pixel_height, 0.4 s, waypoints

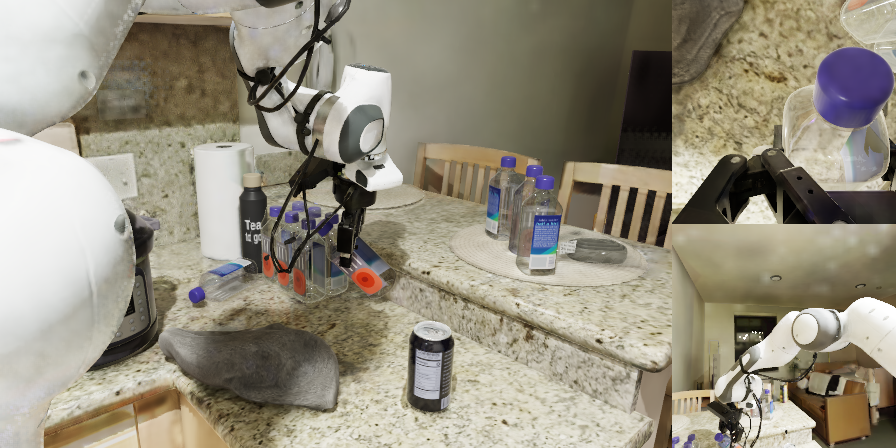R 25 344 932, -8 97 22, 24 -20 95, 62. Camera 495, 0 29 96, 100 0 0

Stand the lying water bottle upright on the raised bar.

R419230216519542527462
